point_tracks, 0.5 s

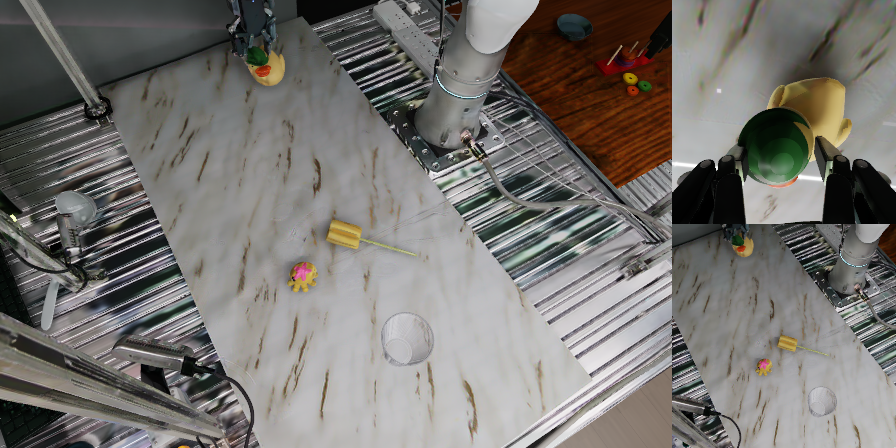R -201 -426 1128, -3 45 89, 81 -51 29, 55. Camera 896, 3 -46 -89
0: (250.3, 15.2, 1.022)
1: (244.1, 62.3, 1.118)
2: (269.5, 50.6, 1.139)

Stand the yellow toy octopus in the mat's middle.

0: (251.1, 15.2, 1.022)
1: (238.9, 65.0, 1.113)
2: (275.7, 48.4, 1.145)
